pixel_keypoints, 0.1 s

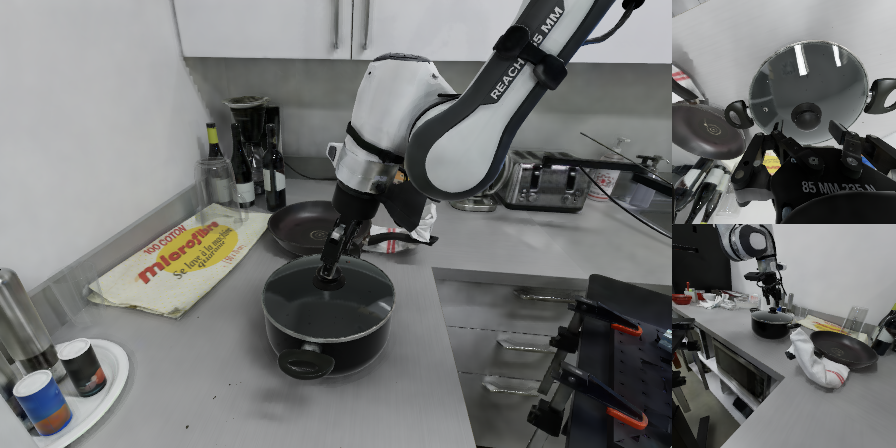R -2 69 583, -25 82 52, -36 42 -83, 77. Camera 497, 1 -89 -45

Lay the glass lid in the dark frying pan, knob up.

R510489514503552508482592519
